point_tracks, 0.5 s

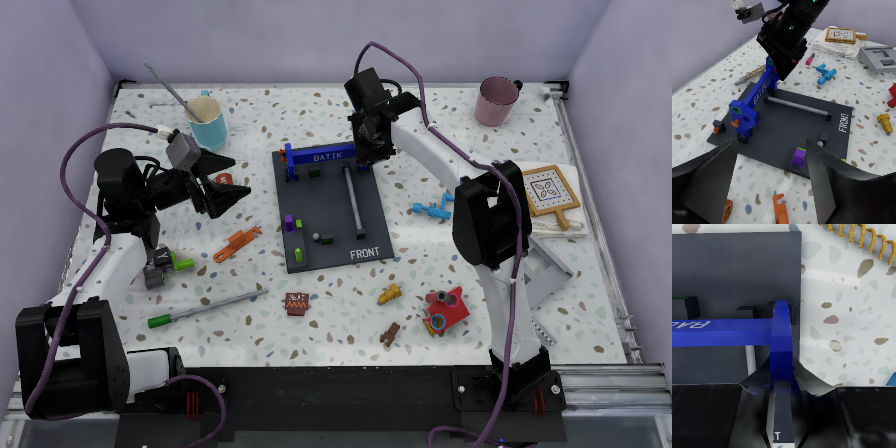R 67 -139 1062, -9 0 100, 99 -13 9, 12. L -177 -87 882, 86 -41 30, 51 75 -42, 62. Camera 949, 0 -48 -88
0: (377.0, 150.8, 0.942)
1: (360.2, 159.7, 1.060)
2: (374.9, 157.9, 1.063)
10: (170.8, 201.7, 0.846)
11: (245.9, 191.7, 0.865)
12: (226.3, 158.7, 0.899)

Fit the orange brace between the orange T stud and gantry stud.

0: (377.0, 150.9, 0.942)
1: (362.9, 159.4, 1.061)
2: (372.2, 158.3, 1.063)
10: (183.9, 203.0, 0.872)
11: (249.3, 194.4, 0.937)
12: (232.0, 177.2, 0.961)
